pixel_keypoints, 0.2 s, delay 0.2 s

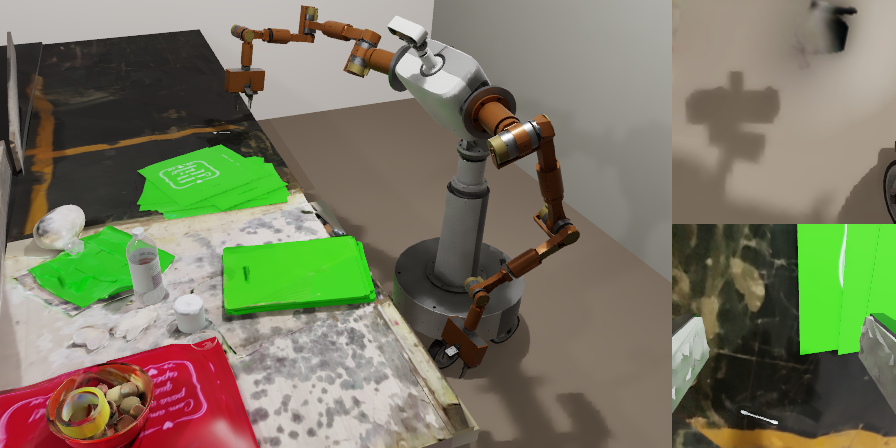R -381 -482 2394, -15 87 46, -80 17 -58, 50. L 396 477 1974, -22 86 47, -48 -51 71, 84. Base. Camera 1129, 0 -83 -56

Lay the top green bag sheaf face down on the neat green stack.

R410281500414324499401325502 L628670500608696498625724502 B515514513
